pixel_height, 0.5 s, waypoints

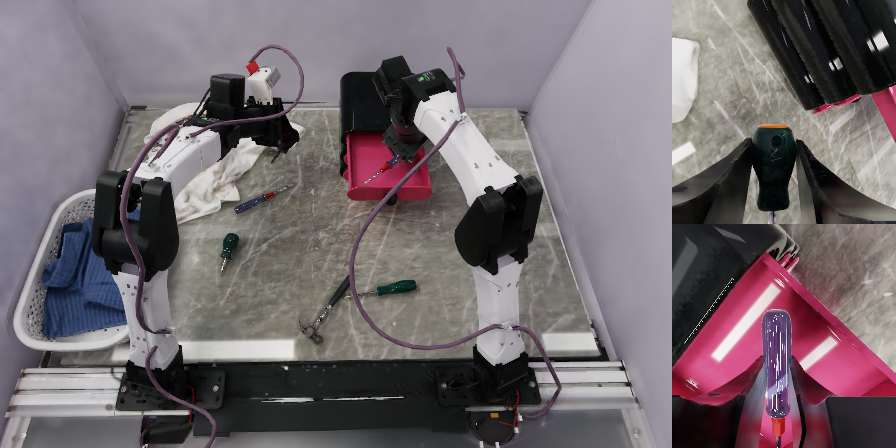R 158 689 578, 27 87 40, 68 12 -73, 19. L -93 704 645, 64 48 60, 77 -41 -49, 35. Camera 860, 2 86 50, 100 -2 0

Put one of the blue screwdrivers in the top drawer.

R400156156510499505481 L295133172501504500465
